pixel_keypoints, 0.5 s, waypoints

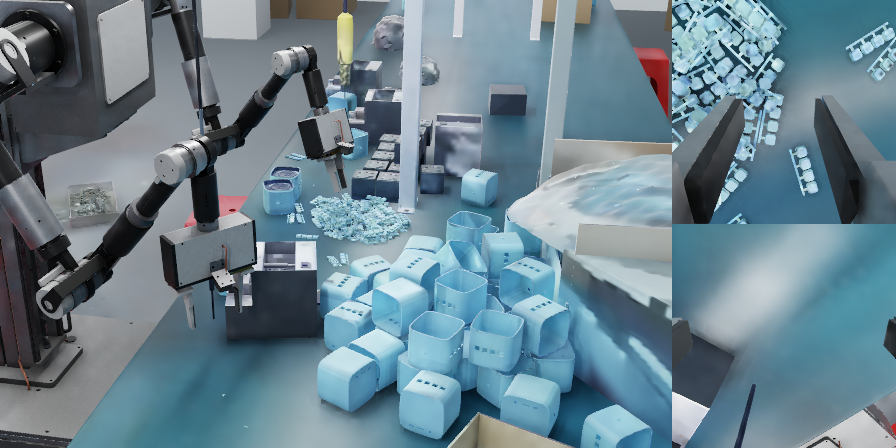R -206 151 1545, 2 90 43, -82 26 -52, 82. L 9 -89 2039, 25 96 16, -45 26 -85, 28. Camera 881, 0 -91 -41

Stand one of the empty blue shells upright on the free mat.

R375539500406618500354646500 L485411461502487440516482434
